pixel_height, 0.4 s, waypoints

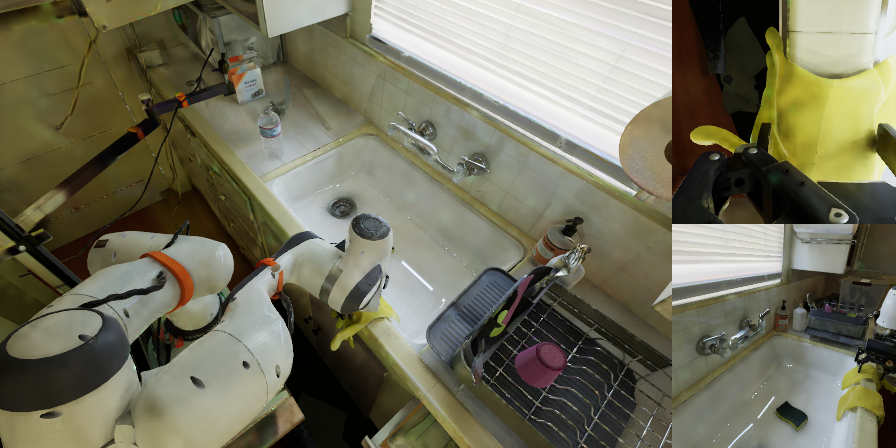R 64 822 373, 0 100 2, 79 -1 61, 78. Camera 1006, 0 79 61, 100 0 0

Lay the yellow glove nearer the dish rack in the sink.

R362306191499500501490
